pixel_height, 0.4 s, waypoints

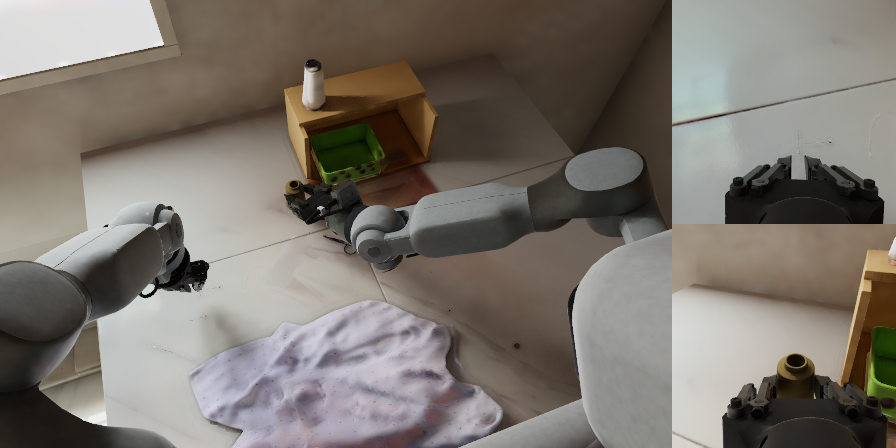R -91 893 679, -55 50 67, 77 -1 64, 39. L -280 916 458, -3 98 21, 99 0 13, 17. Camera 961, 0 83 56, 100 0 0

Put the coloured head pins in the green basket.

R295192069500500500461 L200295006500500500498
